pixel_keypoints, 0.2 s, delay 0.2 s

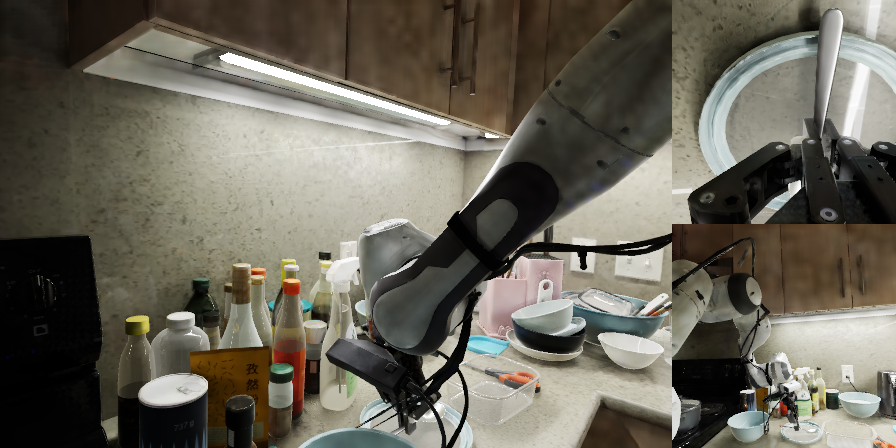R 118 331 652, 14 96 24, -67 -8 73, 9. Camera 409, 3 -100 -9

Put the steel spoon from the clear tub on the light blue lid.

R563701501584806487558784515
